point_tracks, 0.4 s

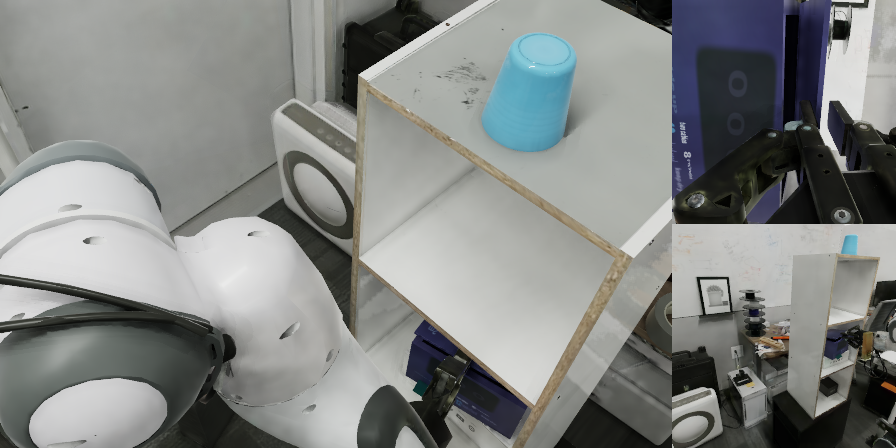R 170 185 929, 53 -54 66, 9 -73 -68, 17. Camera 745, 0 -62 -78
0: (422.5, 425.8, 0.851)
1: (459.0, 368.8, 0.942)
2: (464.8, 352.4, 0.917)

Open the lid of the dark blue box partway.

0: (431.0, 423.8, 0.856)
1: (475.3, 355.8, 0.926)
2: (478.9, 343.9, 0.895)
